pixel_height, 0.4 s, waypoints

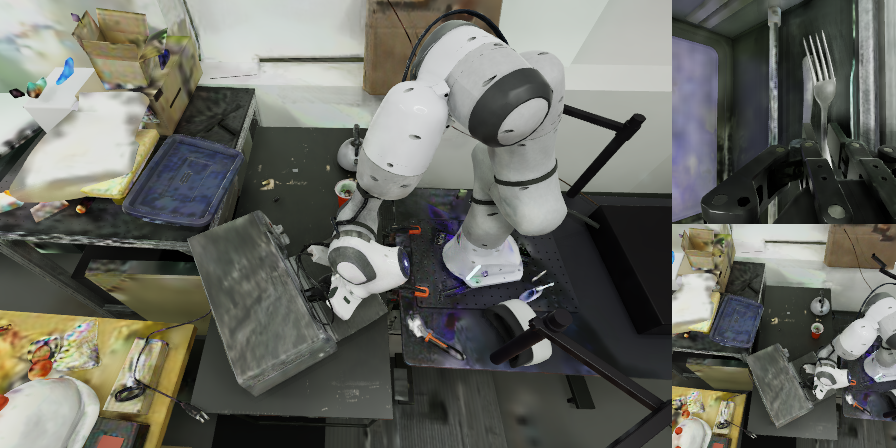R -108 879 342, -74 67 1, 63 69 34, 18. Camera 950, 0 83 56, 100 0 0

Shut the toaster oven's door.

R315293107506500496482
